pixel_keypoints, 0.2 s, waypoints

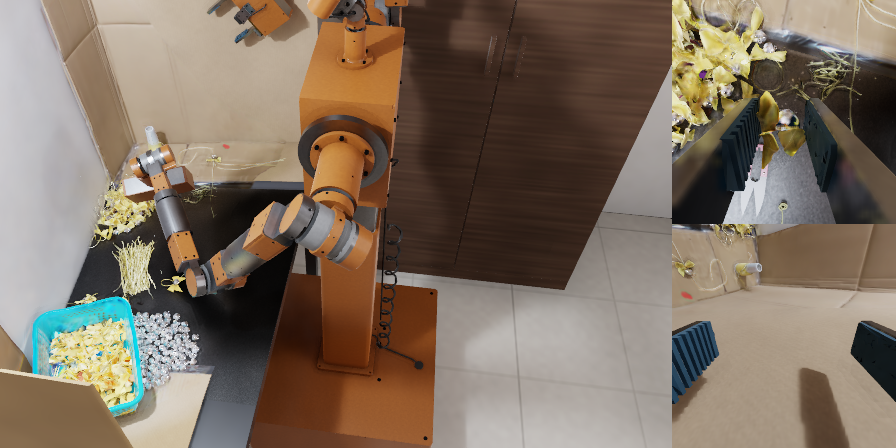R -282 -516 1522, -77 33 55, -62 -58 -52, 88. L -448 -80 1613, -1 16 99, 97 -23 5, 28. Camera 1196, 0 -68 -74

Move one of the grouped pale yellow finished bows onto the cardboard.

R424164500 L363412571382417566368418568
